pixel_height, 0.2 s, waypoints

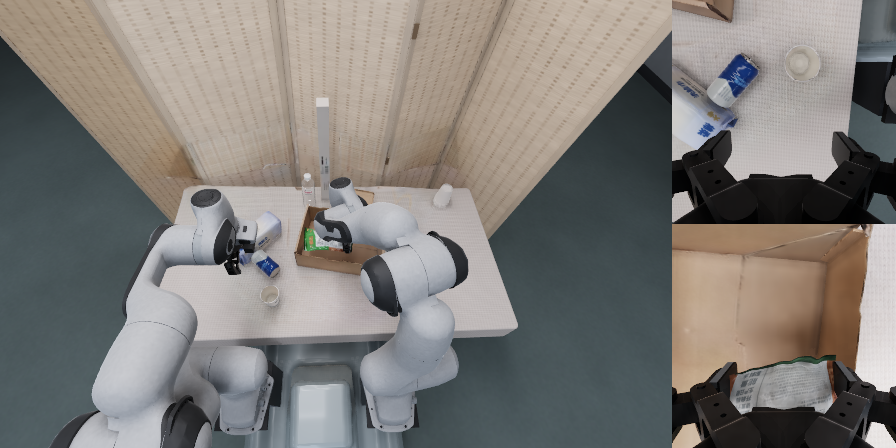R 60 1060 590, 12 99 -13, -6 -12 -99, 79. L -305 887 429, -2 100 -1, 2 0 -100, 85. Camera 1197, 1 84 54, 100 -1 0

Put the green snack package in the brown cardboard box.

R347247093501503499499
